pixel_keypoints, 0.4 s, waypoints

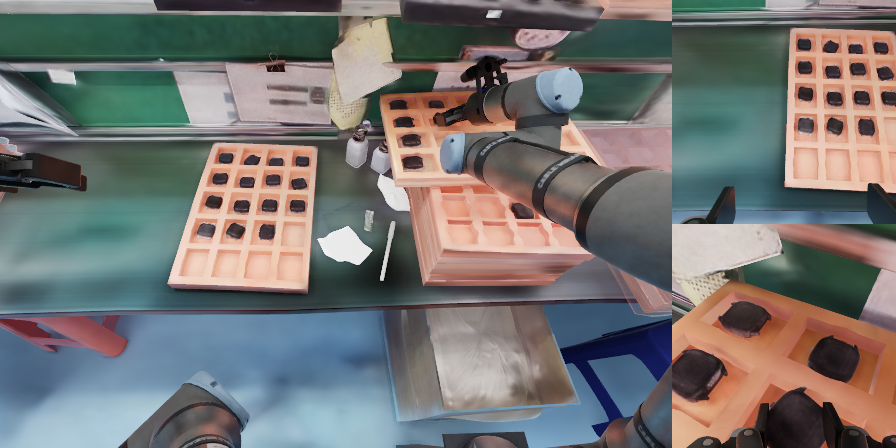R 281 -280 853, -37 -15 92, 87 -41 28, 41. L -385 -53 440, -3 7 100, 100 -2 3, 88. Camera 774, 2 -55 -84

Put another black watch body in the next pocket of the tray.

R642331503595350500617336505
